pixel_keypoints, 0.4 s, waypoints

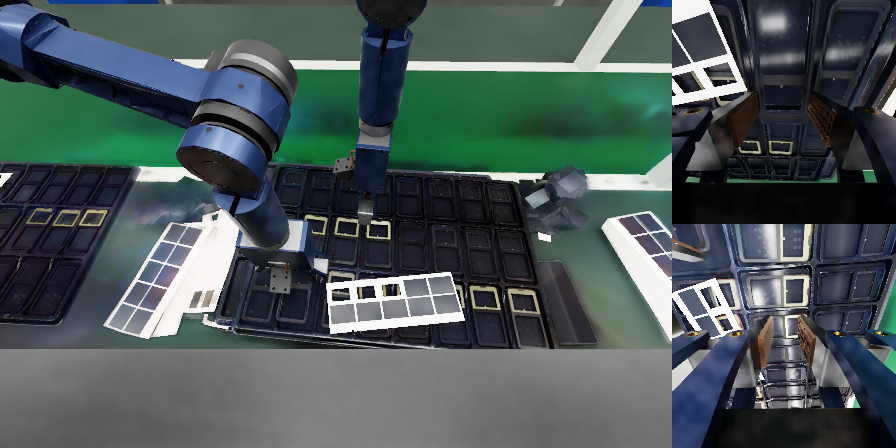R 51 -23 544, 1 54 84, 16 -83 53, 25. L -64 82 538, 6 39 92, -99 -7 9, 48. Base. Head 0 57. Camera 570, -1 -55 -84

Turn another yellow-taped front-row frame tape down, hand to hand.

R539413540530501531533467534 L453549526447575520483580525 B500500500 E500498
